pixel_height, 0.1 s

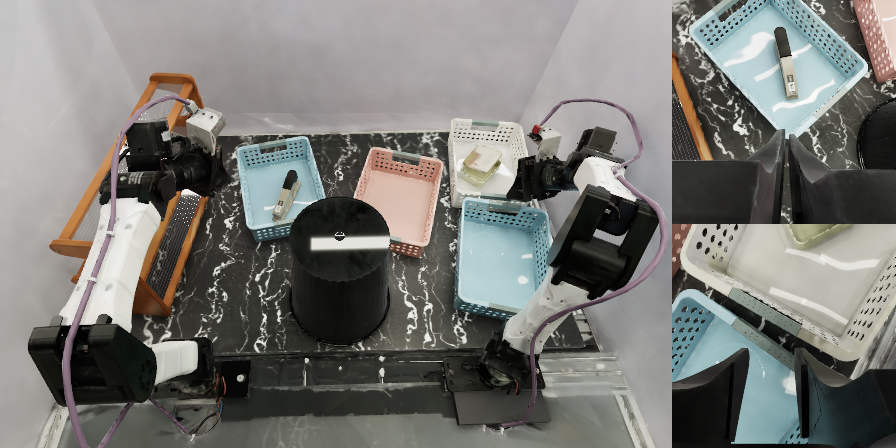R 440 733 606, -34 70 63, 92 12 36, 37. L -231 591 532, 42 51 75, 88 -1 -48, 0. Camera 864, -1 82 57, 100 1 0

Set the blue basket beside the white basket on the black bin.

R546204155517540499503 L226176273500500500500
